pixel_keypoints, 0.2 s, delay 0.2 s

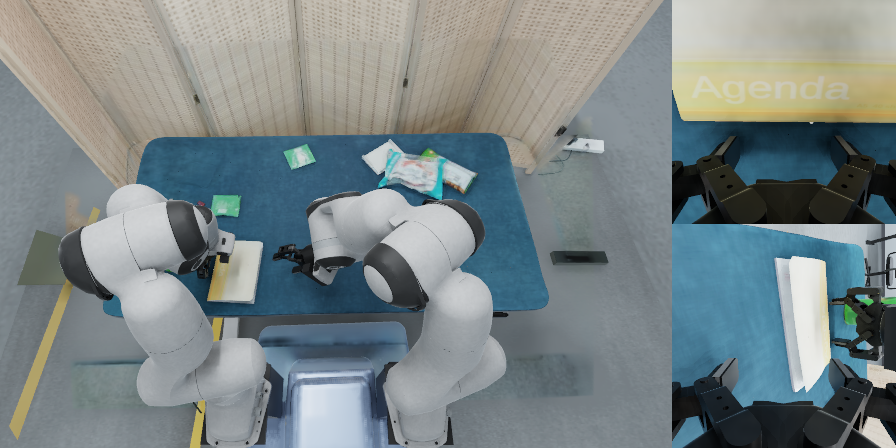R -157 124 1220, -78 24 57, -60 -51 -61, 80. L -420 125 1287, -21 44 87, -5 89 -46, 80. Camera 1211, 0 -46 -89

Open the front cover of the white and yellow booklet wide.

R479548500460570500438548500 L377534500375579498382533502
